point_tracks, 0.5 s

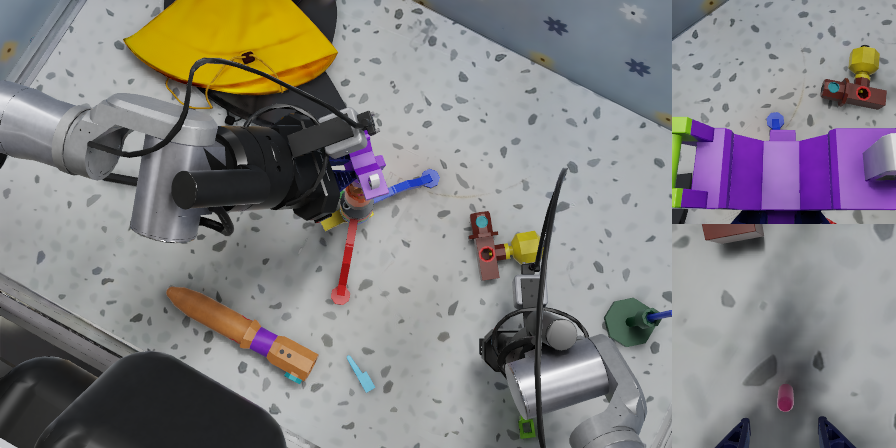R 258 171 1257, -2 -7 100, 100 -1 2, 36. L 22 -68 1046, 67 -8 74, 31 93 -18, 14. Camera 1317, 0 -18 -98
0: (534.7, 360.2, 1.138)
1: (494.7, 341.9, 1.257)
2: (533.0, 341.4, 1.258)
10: (283.4, 170.3, 0.957)
11: (358.7, 180.3, 1.043)
12: (349.9, 154.4, 1.049)

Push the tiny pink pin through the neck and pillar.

0: (531.5, 357.4, 1.155)
1: (492.7, 339.7, 1.274)
2: (530.0, 339.3, 1.276)
10: (283.5, 170.4, 0.957)
11: (356.9, 175.0, 1.044)
12: (351.7, 159.7, 1.048)
